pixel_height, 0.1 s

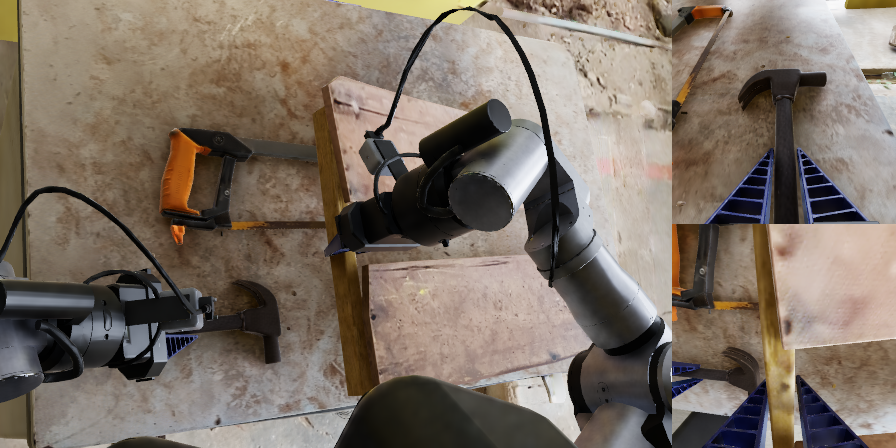R 424 759 226, -14 99 -1, 97 14 17, 27. L 260 844 127, 86 50 13, 15 0 -99, 26. Camera 860, 46 84 29, 87 -49 0

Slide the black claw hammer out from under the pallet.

R338251101500500500473 L191325016500500500520
